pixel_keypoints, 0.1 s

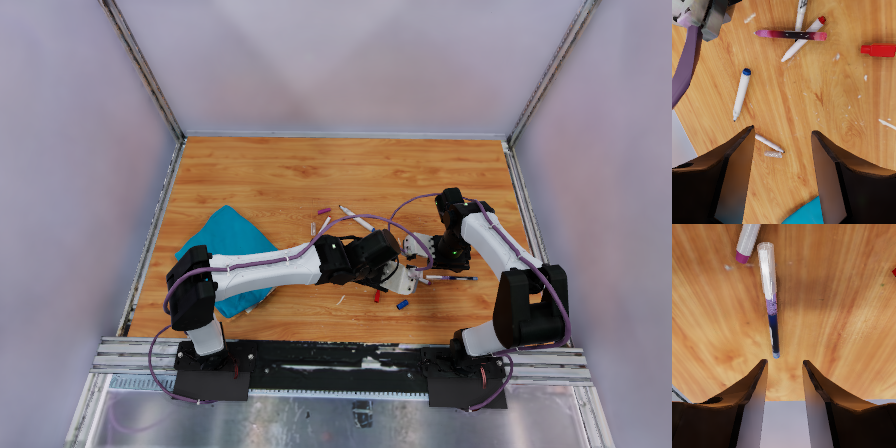R 313 106 977, 2 50 87, 4 -87 50, 28. L 81 87 905, 46 7 89, -24 97 5, 46. Camera 970, -1 -51 -86

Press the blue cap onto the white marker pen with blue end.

R631499508613544510616516511 L534577497552602489546558512
